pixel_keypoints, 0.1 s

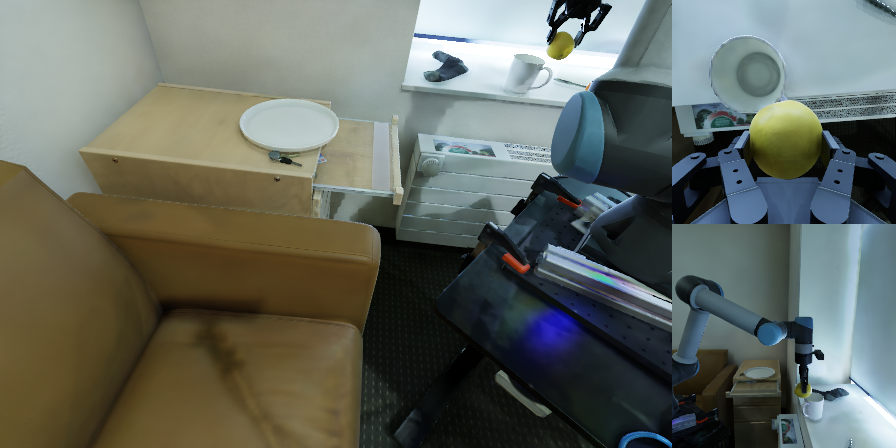R 627 -507 900, -6 69 72, 98 17 -8, 57. Camera 469, 6 -69 -72

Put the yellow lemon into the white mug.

R745150510712225507726227511
